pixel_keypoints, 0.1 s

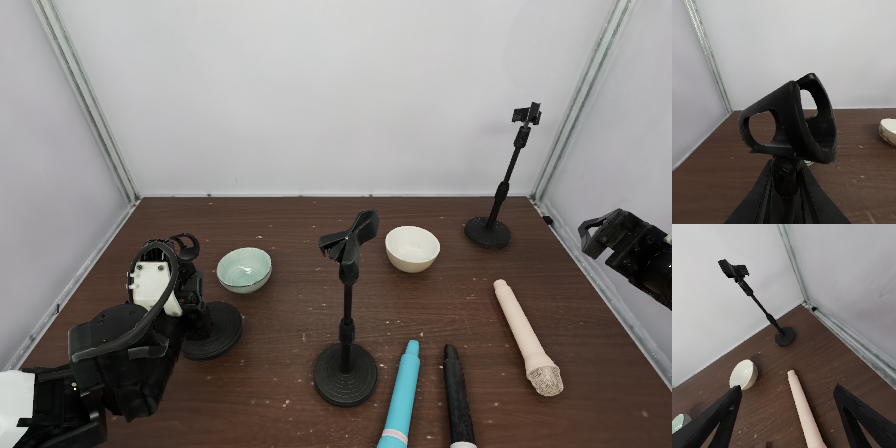R 396 31 500, 10 -24 97, 85 53 5, 93. L -221 81 529, -1 -57 82, 100 1 2, 26. Camera 581, 0 -77 -63

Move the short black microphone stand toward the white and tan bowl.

R848582500 L322683502362581502348581503
